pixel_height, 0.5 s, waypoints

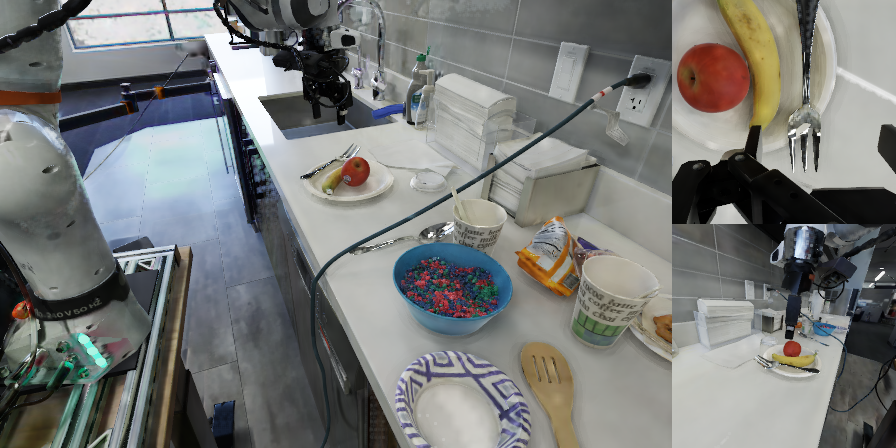R -30 327 960, 5 100 1, -71 3 71, 83. Camera 472, -2 55 83, 100 4 0

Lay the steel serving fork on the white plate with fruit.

R324123145499499505505
